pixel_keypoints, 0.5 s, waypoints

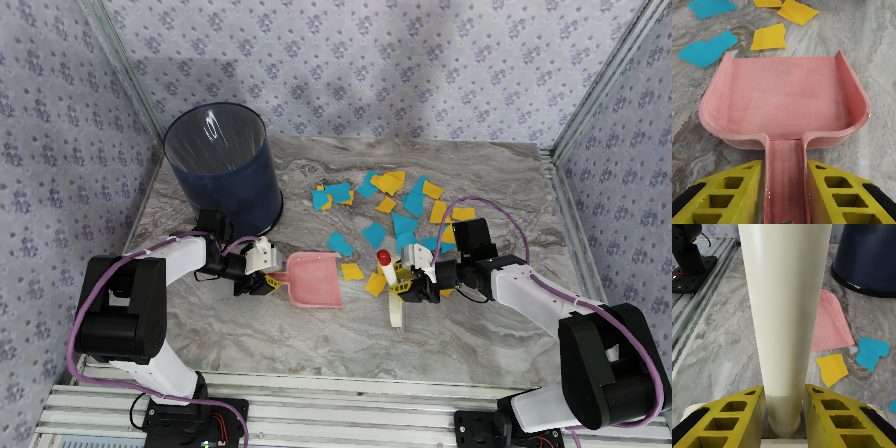R 119 121 834, -90 19 40, 6 -84 54, 23. L -137 124 917, 75 30 59, 10 82 -56, 25. Camera 884, -1 -55 -84

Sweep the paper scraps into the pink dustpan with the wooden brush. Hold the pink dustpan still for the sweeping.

R614589519557609524557596509 L393566503440590509440579494
